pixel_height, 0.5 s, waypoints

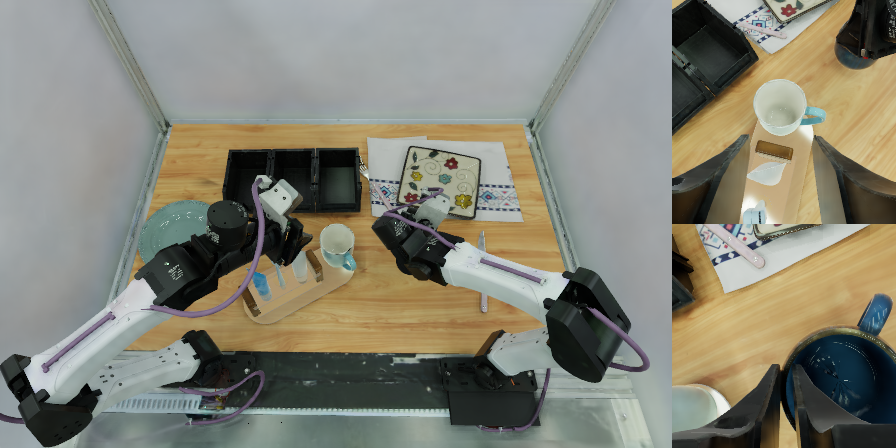R 149 828 450, 17 59 79, 91 22 -36, 7. L -77 666 377, 67 37 64, 69 0 -72, 44. Camera 952, -1 86 50, 100 1 0

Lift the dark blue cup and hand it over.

R398233156506443505493 L300229287500500500501
